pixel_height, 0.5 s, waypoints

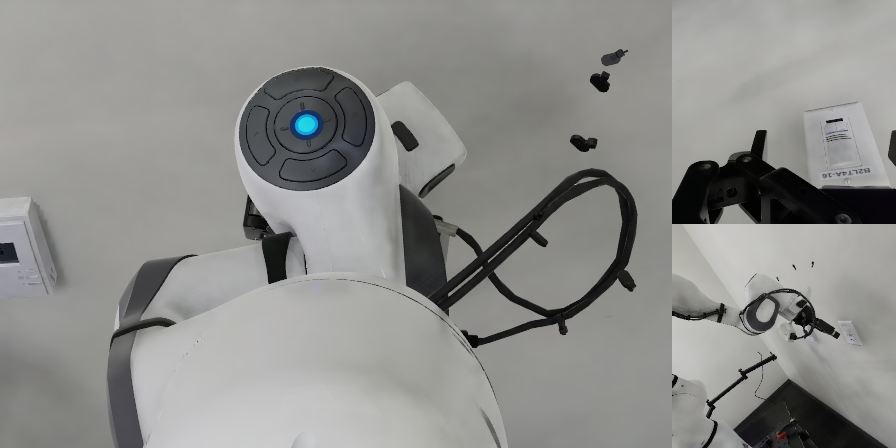R 11 727 529, 8 90 43, -98 1 18, 88. Camera 963, 0 80 60, 100 0 0

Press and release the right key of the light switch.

R351246235500500501499
